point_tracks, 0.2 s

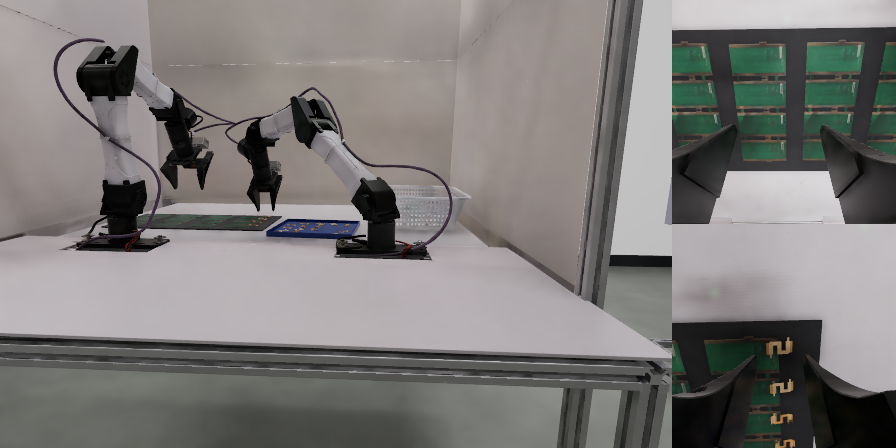R -231 -58 1323, 7 76 64, 99 0 -11, 44. L -463 -126 1262, 5 75 66, 99 2 -10, 84. Camera 226, 0 -98 -18
0: (259.2, 175.9, 1.247)
1: (256.7, 206.5, 1.327)
2: (275.6, 206.5, 1.320)
10: (177.4, 150.8, 1.183)
11: (205.1, 184.2, 1.257)
12: (173.3, 183.7, 1.268)

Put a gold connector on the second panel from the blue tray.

0: (264.4, 168.4, 1.212)
1: (262.3, 199.4, 1.296)
2: (281.7, 199.2, 1.288)
10: (183.1, 151.9, 1.181)
11: (204.4, 185.3, 1.256)
12: (185.1, 185.0, 1.263)
